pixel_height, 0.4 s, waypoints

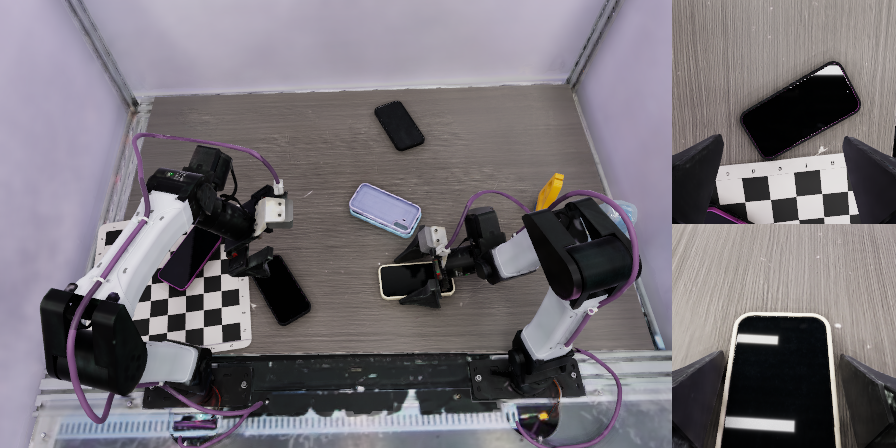R 99 930 405, -97 24 -7, -7 1 100, 89. L -159 804 415, 66 75 1, 3 -1 -100, 89. Camera 948, -3 86 50, 100 4 0

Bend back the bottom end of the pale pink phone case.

R402279018500500500498 L268249144500500500501
